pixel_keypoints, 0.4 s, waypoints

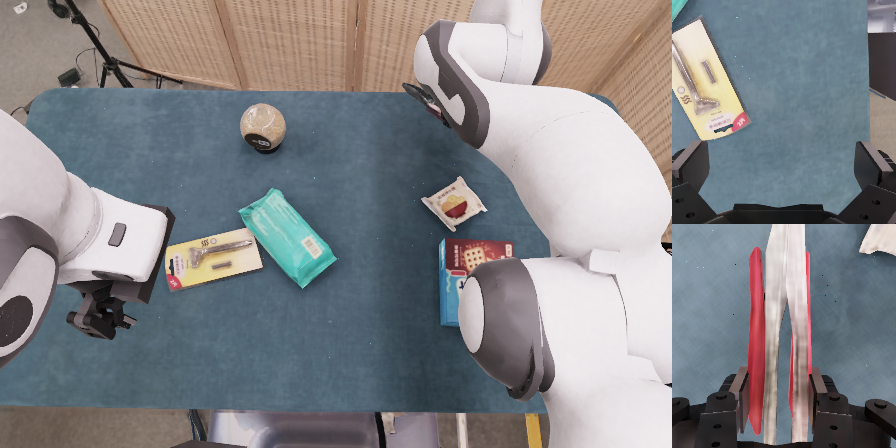R 248 -228 871, 0 34 94, -63 73 -27, 31. L -250 77 531, -3 41 91, -13 90 -41, 85. Camera 828, 1 -36 -93

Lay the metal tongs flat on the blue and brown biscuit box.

R636277489621334485615343493
